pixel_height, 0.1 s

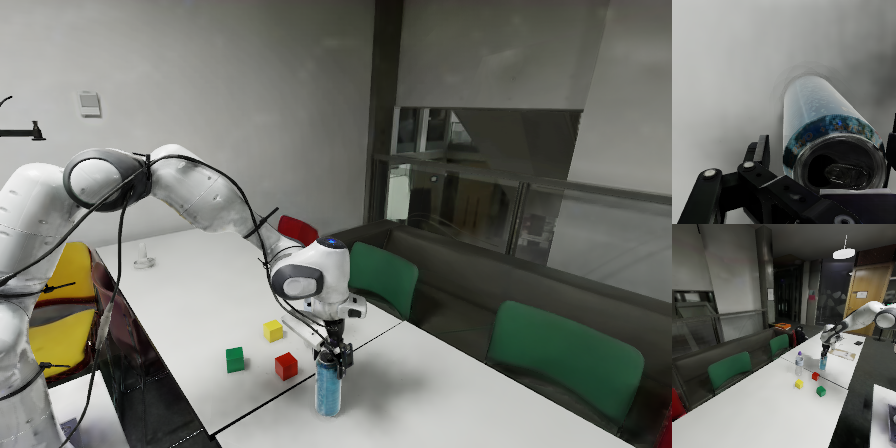R -2 620 722, 0 100 0, -68 0 74, 88. Camera 751, 1 31 95, 100 -3 0

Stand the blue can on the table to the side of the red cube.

R329363147500500500499
